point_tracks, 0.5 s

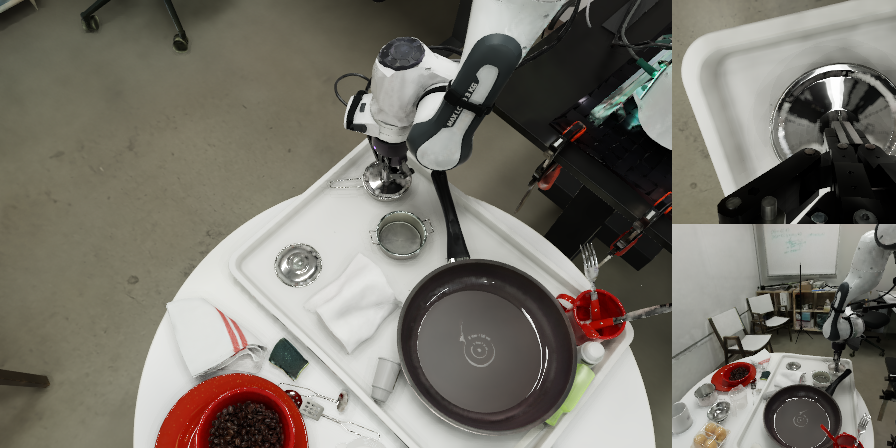R 106 -101 1146, 2 45 89, 56 73 -39, 2. Camera 1025, 0 -45 -89
0: (391.2, 140.5, 1.039)
1: (384.3, 171.1, 1.151)
2: (390.8, 178.6, 1.142)

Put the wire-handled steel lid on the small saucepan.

0: (390.4, 141.1, 1.040)
1: (382.6, 171.8, 1.151)
2: (388.5, 178.6, 1.143)
